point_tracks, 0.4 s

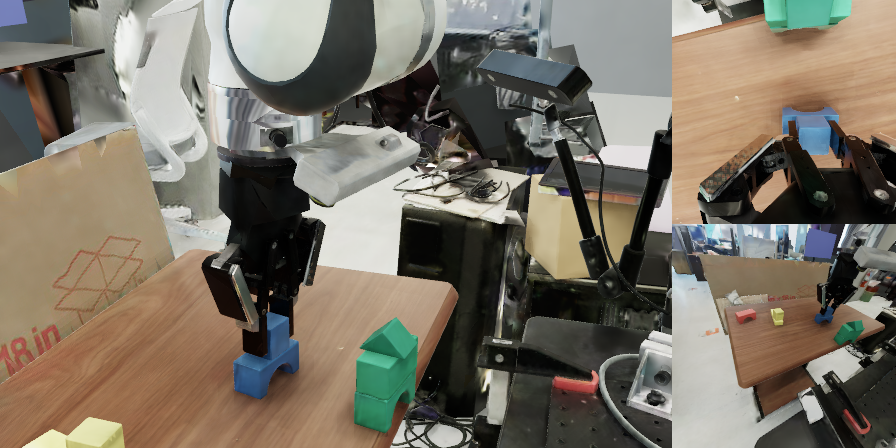R -58 94 679, -1 94 34, -51 29 -81, 36. Camera 367, 0 -94 -34
0: (265.3, 200.4, 0.638)
1: (286.8, 319.7, 0.701)
2: (249.5, 345.3, 0.656)

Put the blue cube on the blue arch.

0: (263.7, 169.8, 0.630)
1: (293.6, 289.0, 0.702)
2: (239.5, 323.3, 0.638)
